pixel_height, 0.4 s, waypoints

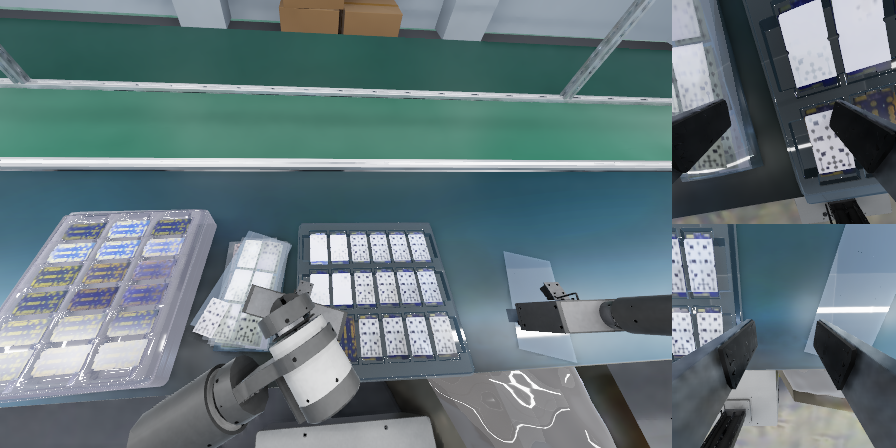R 414 505 140, -1 97 25, 100 0 5, 48. L -39 563 156, -2 96 28, 97 9 -23, 86. Camera 620, 5 83 56, 100 -7 0

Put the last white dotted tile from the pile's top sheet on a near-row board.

R527315115500500500501 L265306048482551510499
